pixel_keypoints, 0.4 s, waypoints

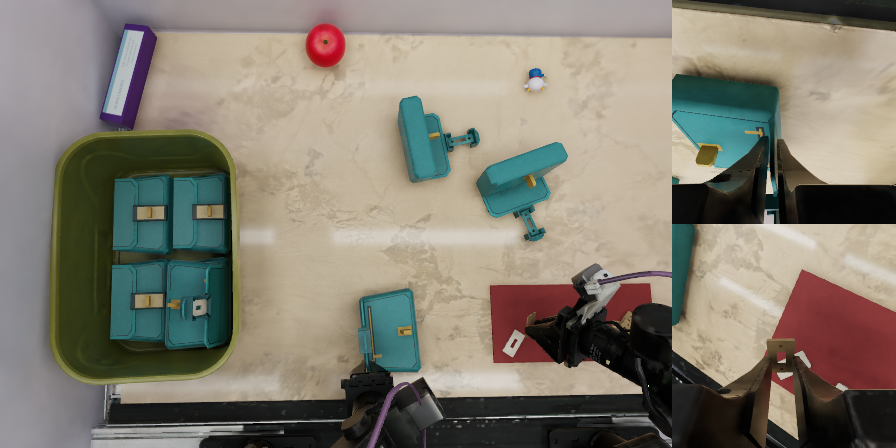R 338 173 779, -55 -32 77, 82 -36 44, 20. L 54 247 784, 5 4 100, -99 9 4, 3. Camera 870, 4 -12 -99

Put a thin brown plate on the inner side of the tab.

R747708495666661463671647452 L534750500527717500537716500
